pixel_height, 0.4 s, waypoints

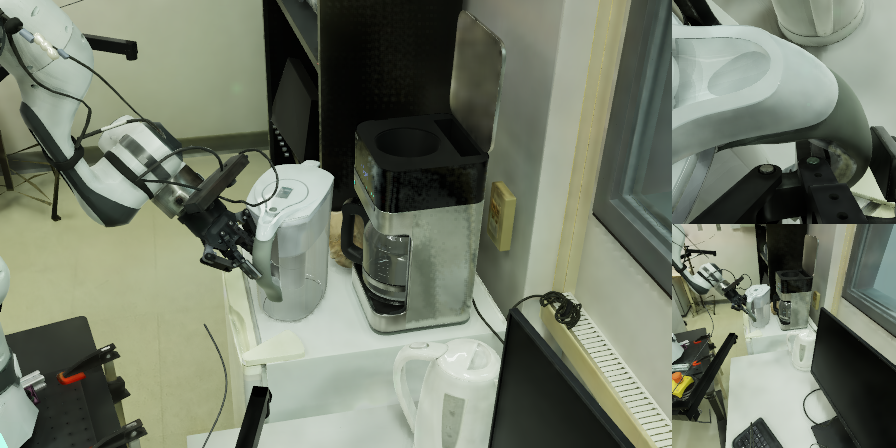R -135 835 1187, 71 67 -22, -46 21 -86, 28. Camera 1005, 0 53 85, 100 0 0

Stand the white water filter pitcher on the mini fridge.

R255266172498500501499
